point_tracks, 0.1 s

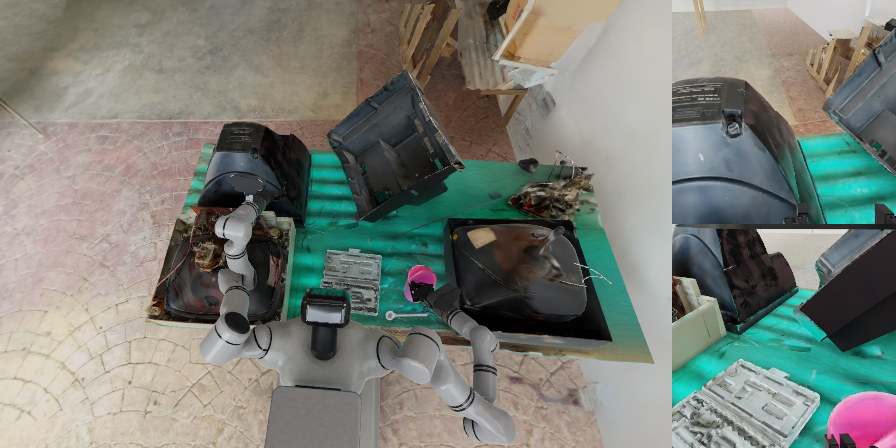R 272 215 1239, -43 -33 84, 86 -43 27, 6. L -219 -120 1216, 19 -41 89, 97 19 -11, 62. Camera 1379, 1 -48 -88
0: (435.6, 302.6, 1.139)
1: (409.8, 286.7, 1.236)
2: (415.7, 283.1, 1.243)
10: (259.9, 201.6, 1.109)
11: (284.3, 191.7, 1.212)
12: (261.8, 187.4, 1.221)

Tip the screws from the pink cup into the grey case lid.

0: (431.8, 296.9, 1.138)
1: (406.9, 281.0, 1.235)
2: (411.5, 278.8, 1.241)
